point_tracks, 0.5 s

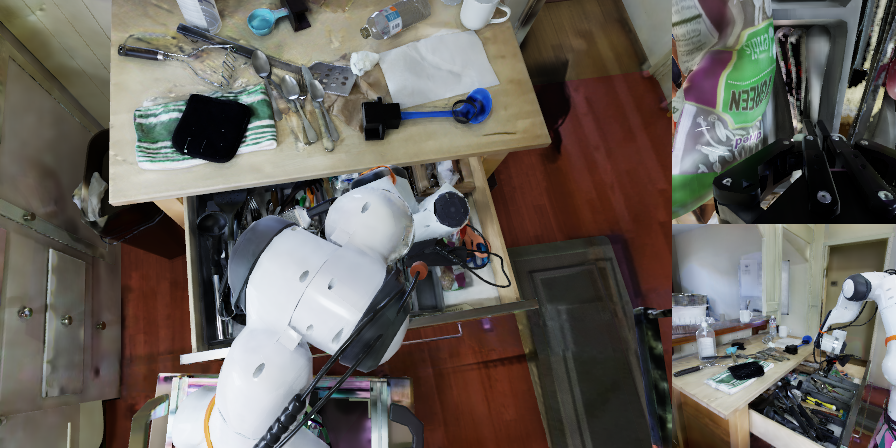R 206 13 1125, -1 12 99, -100 5 -2, 7. Camera 933, 0 -31 -95
0: (424.9, 223.7, 1.005)
1: (420.2, 228.8, 1.125)
2: (409.8, 229.4, 1.124)

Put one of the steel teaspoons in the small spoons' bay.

0: (427.3, 220.6, 1.007)
1: (420.9, 225.1, 1.126)
2: (413.2, 225.6, 1.126)
